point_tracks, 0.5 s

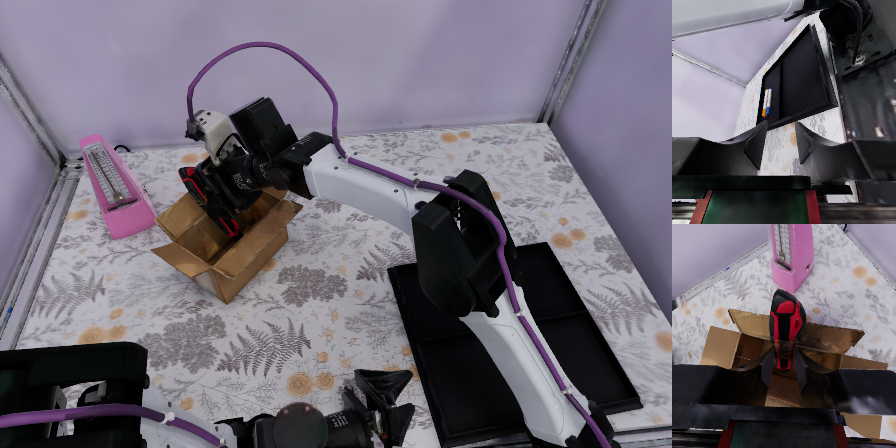R -204 -35 784, -80 15 58, 38 -63 68, 34. L 95 230 614, 92 -18 34, 13 98 17, 44. Camera 718, -1 -64 -77
0: (266.7, 190.3, 0.714)
1: (207.9, 213.4, 0.766)
2: (225.6, 194.5, 0.803)
10: (323.1, 424.2, 0.574)
11: (408.9, 416.7, 0.620)
12: (404.0, 373.1, 0.609)

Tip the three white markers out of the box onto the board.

0: (265.7, 187.1, 0.703)
1: (211.2, 200.7, 0.766)
2: (218.0, 193.6, 0.779)
10: (323.0, 424.2, 0.574)
11: (408.8, 416.6, 0.620)
12: (404.0, 373.2, 0.609)
